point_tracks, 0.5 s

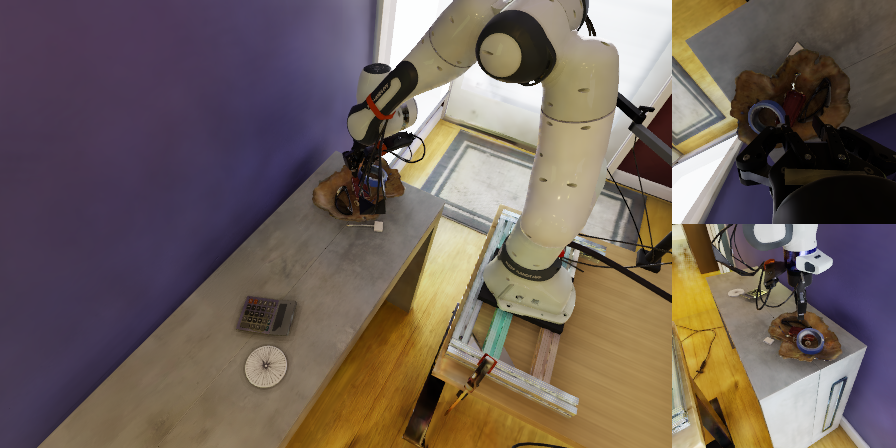R 78 -163 1268, -6 63 77, -87 35 -36, 45. Camera 1032, 0 -62 -79
0: (366.1, 140.2, 1.176)
1: (370.2, 167.9, 1.280)
2: (352.5, 174.3, 1.257)

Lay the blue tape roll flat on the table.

0: (374.2, 126.4, 1.193)
1: (376.6, 155.0, 1.297)
2: (361.0, 162.3, 1.269)
